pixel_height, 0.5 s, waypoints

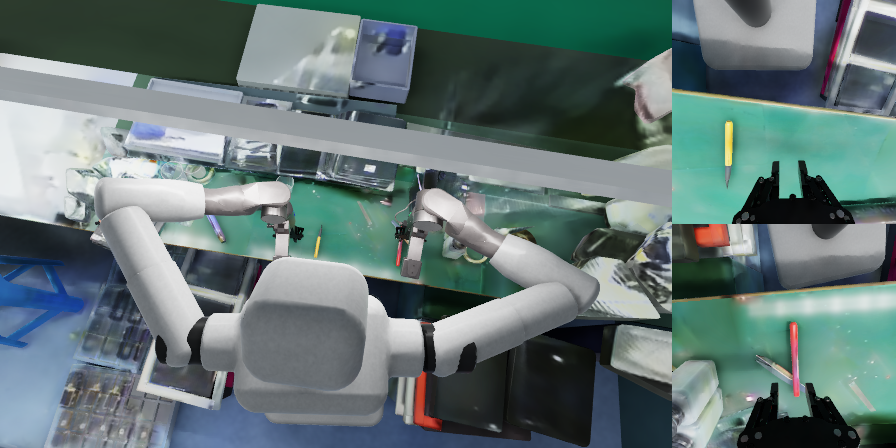R 213 1056 296, 0 100 1, -97 0 24, 32. L -137 1091 308, -1 100 -6, -100 -1 0, 22. Camera 1139, 0 95 31, 100 0 0

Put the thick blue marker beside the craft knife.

R407240083500500500499 L258230059503477500506
